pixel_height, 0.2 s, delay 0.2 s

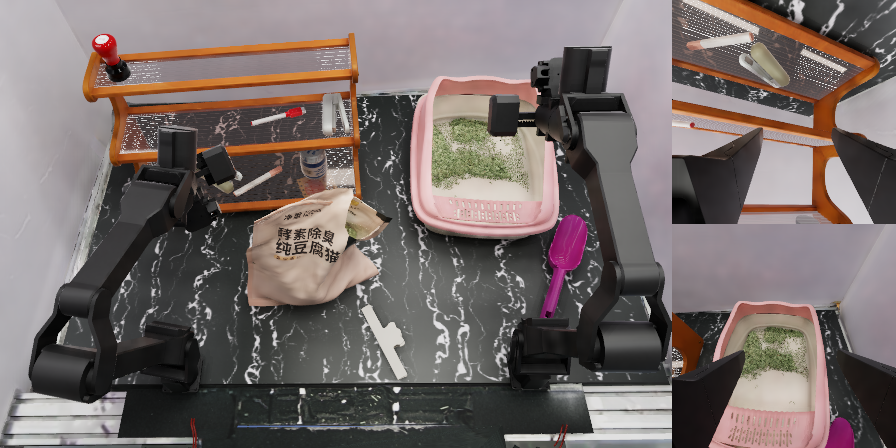R 304 659 622, 2 62 78, 100 0 -2, 86. L -318 773 597, -24 65 73, -92 10 -39, 61. Camera 951, -4 85 53, 100 4 0

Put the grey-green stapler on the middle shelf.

R537109292500500500500 L221191078485499497499
